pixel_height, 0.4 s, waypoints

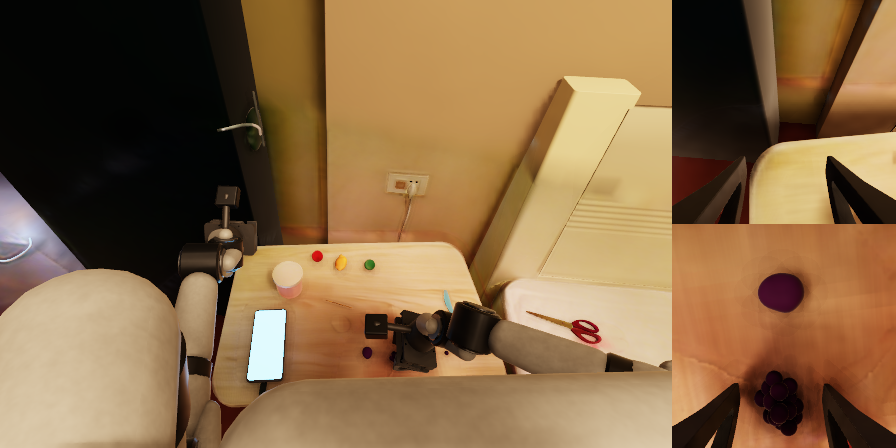R 131 686 281, -31 95 3, 10 0 99, 52. L -213 566 520, 4 58 82, 100 0 -5, 49. Base. Camera 702, 0 72 69, 100 0 0

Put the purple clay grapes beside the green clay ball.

R398355016500500500493 L243230136500500500501 B500500500
